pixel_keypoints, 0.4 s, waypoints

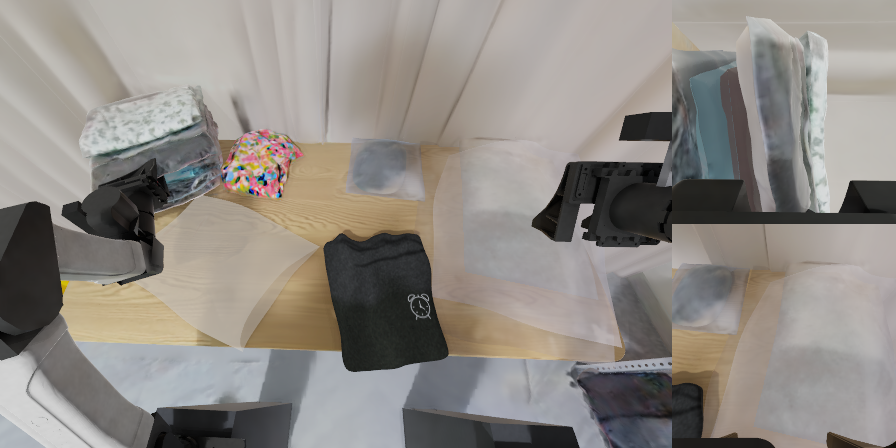R 346 1 407, 2 -25 97, 100 2 -1, 73. L -406 -129 605, -41 -75 52, -1 -57 -82, 21. Camera 571, 0 -54 -84

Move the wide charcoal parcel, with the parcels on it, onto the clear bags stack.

R815543500 L320460474314398492320409464
